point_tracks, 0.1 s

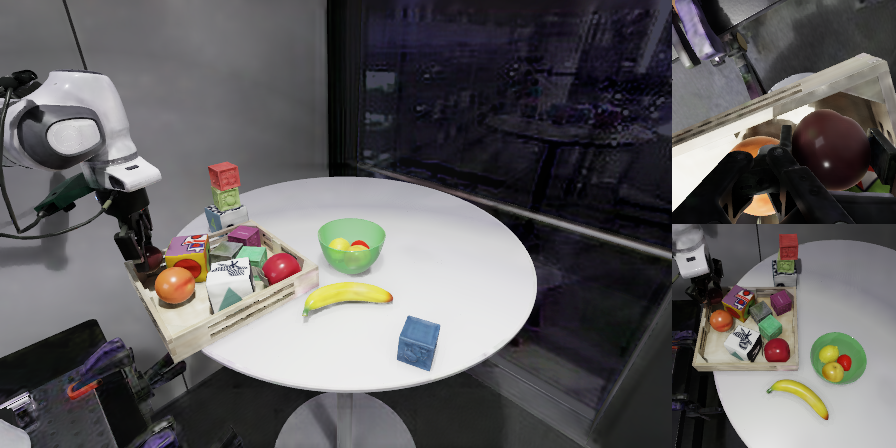R -384 71 679, 2 88 47, -26 -45 85, 52. Camera 457, -1 -88 -47
0: (126.8, 205.4, 0.622)
1: (141.2, 269.6, 0.648)
2: (149.1, 250.2, 0.710)

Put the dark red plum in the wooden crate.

0: (134.8, 213.4, 0.643)
1: (150.4, 272.8, 0.676)
2: (155.8, 258.3, 0.722)
